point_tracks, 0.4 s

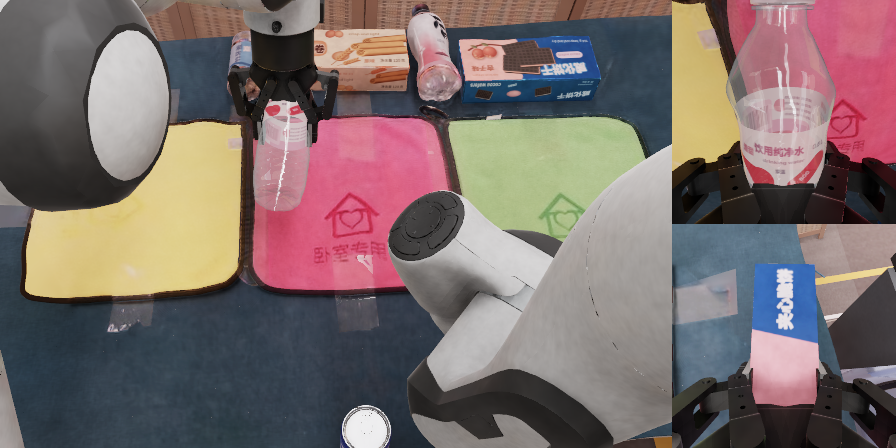R 220 173 774, 46 53 72, -15 84 -52, 45. L -66 -119 885, -2 76 65, 100 5 -3, 54. Camera 813, 0 -52 -85
0: (498.1, 331.4, 0.688)
1: (527.7, 347.7, 0.791)
2: (527.5, 402.3, 0.757)
10: (283.0, 48.4, 0.807)
11: (314.0, 134.5, 0.884)
12: (257.9, 131.9, 0.886)

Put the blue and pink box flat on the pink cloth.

0: (492.5, 319.5, 0.689)
1: (523.5, 353.4, 0.781)
2: (523.3, 374.0, 0.768)
10: (282.9, 48.2, 0.806)
11: (298.5, 133.7, 0.884)
12: (273.1, 132.5, 0.885)
